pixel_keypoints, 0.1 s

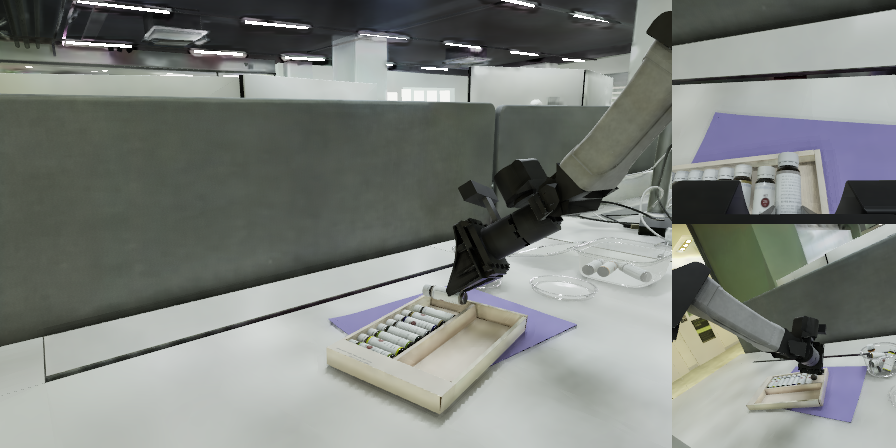R 206 114 745, -69 48 55, 66 11 74, 19. Camera 330, -3 -98 -21

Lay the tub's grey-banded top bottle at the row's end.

R681563510615608513621609499
